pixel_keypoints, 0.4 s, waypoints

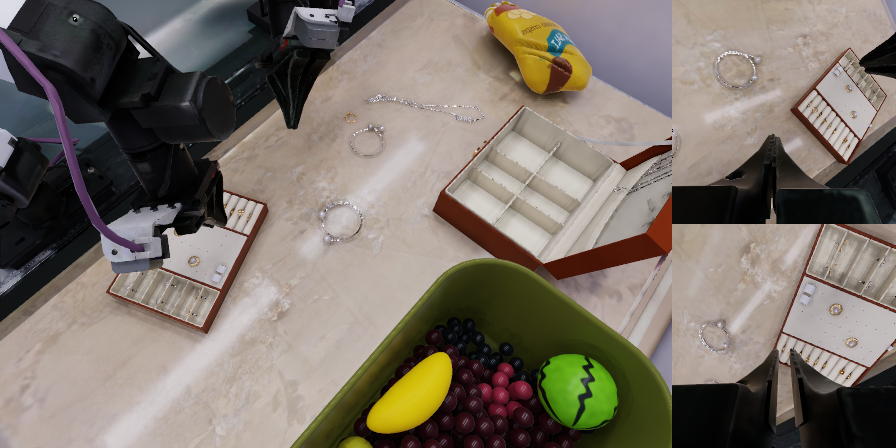R -155 -2 560, 19 74 64, -98 9 19, 11. L -60 -150 632, 15 99 5, -86 15 -48, 0. Camera 622, 0 -45 -89

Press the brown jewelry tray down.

R374374555406466590389460588 L382273513378398514392399517
